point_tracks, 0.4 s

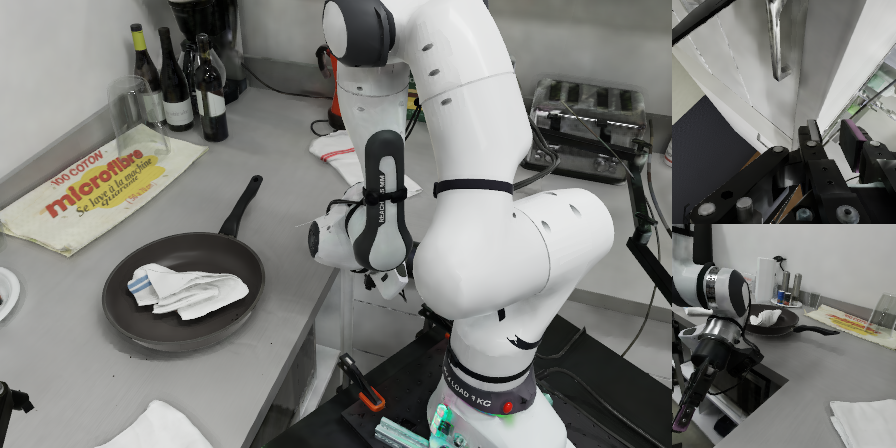R 260 95 1212, 89 20 42, 22 -98 0, 22. Camera 1088, 0 -78 -62
0: (412.8, 259.8, 1.161)
1: (458.4, 279.6, 1.212)
2: (462.9, 260.1, 1.212)

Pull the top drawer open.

0: (416.8, 268.2, 1.183)
1: (461.6, 284.2, 1.237)
2: (465.7, 264.9, 1.234)
